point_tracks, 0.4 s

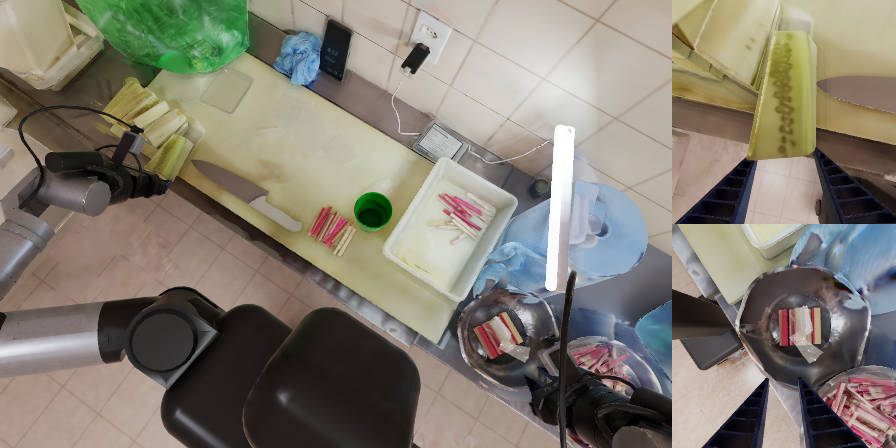R 378 286 747, -15 -6 99, 89 -43 11, 31. L -438 -115 967, 17 -24 96, 94 32 -9, 57. Camera 962, 0 -25 -97
0: (582.7, 406.8, 0.628)
1: (522.9, 380.4, 0.744)
2: (545.3, 367.7, 0.750)
10: (125.6, 184.5, 0.853)
11: (172.9, 182.4, 0.964)
12: (144.7, 172.8, 0.971)

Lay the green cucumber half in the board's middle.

0: (582.7, 406.8, 0.629)
1: (522.8, 380.4, 0.744)
2: (545.4, 367.5, 0.750)
10: (124.4, 182.0, 0.814)
11: (171.1, 179.2, 0.926)
12: (147.0, 170.9, 0.931)
